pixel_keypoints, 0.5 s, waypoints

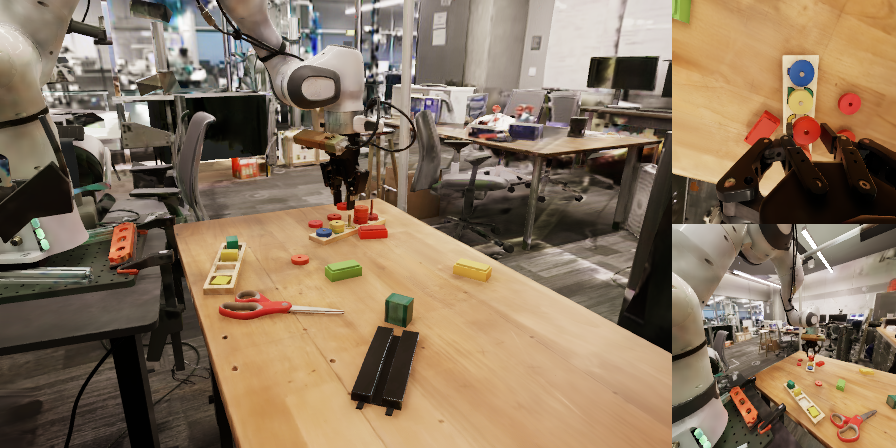R 19 -49 1076, 0 94 34, -69 -24 68, 36. Camera 389, 0 -94 -34

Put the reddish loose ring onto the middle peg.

R511400506516478510504473501
